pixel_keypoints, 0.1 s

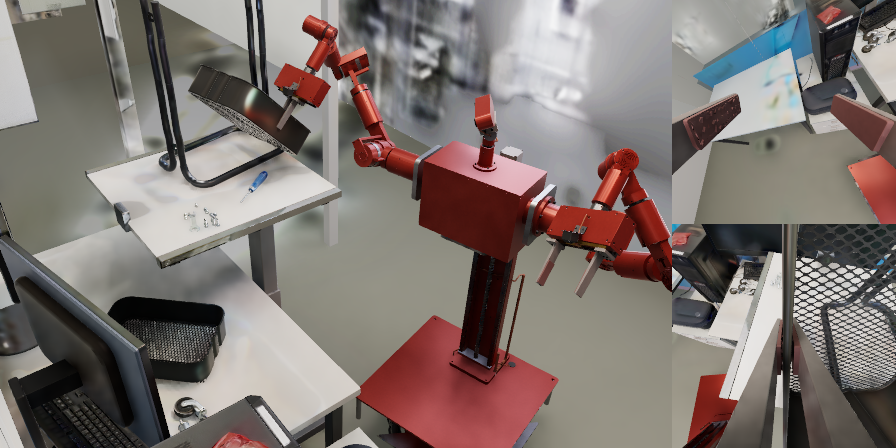R -168 -297 1867, -51 86 3, -72 -44 54, 6. L 459 123 1290, -50 85 -14, -47 -13 87, 94. Base. Head -61 23. Camera 1391, 0 -83 -56

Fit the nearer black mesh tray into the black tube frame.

R462297504444351505440347502 L749515500 B500500500
